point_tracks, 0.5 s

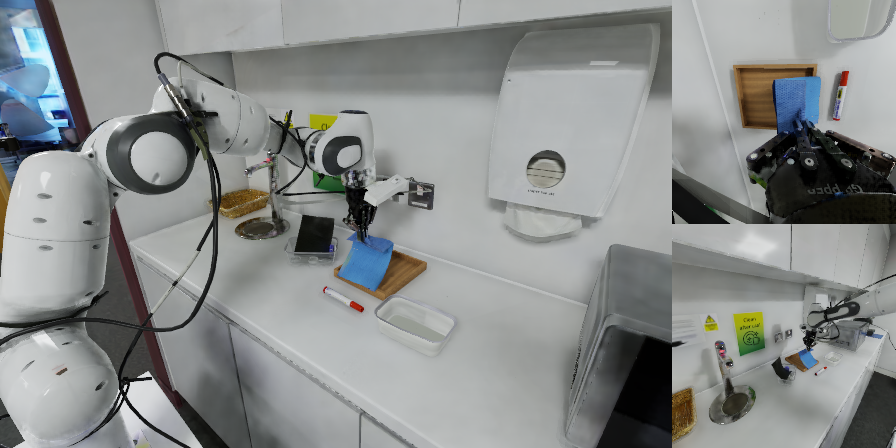R 75 37 949, 10 87 48, -68 42 -61, 9. Camera 569, -2 -91 -41
0: (359.8, 198.3, 0.891)
1: (365.9, 234.9, 0.958)
2: (359.4, 239.4, 0.940)

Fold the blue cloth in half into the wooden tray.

0: (376.2, 201.8, 0.937)
1: (380.2, 237.1, 1.001)
2: (376.0, 240.1, 0.989)
